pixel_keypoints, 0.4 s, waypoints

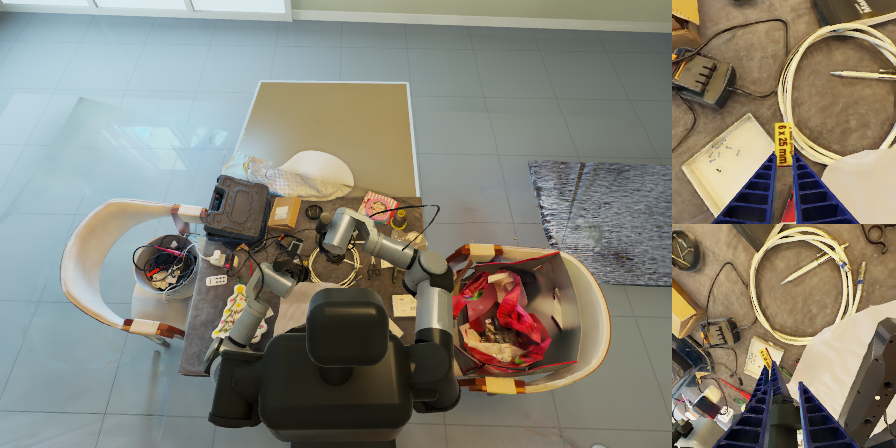R -36 113 1292, -14 29 95, 62 77 -15, 25. L -129 169 1407, 24 -5 97, 94 25 -22, 16. Camera 1401, -1 -47 -88

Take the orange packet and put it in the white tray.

R494536500485538501495557499 L456571515463567518458567513
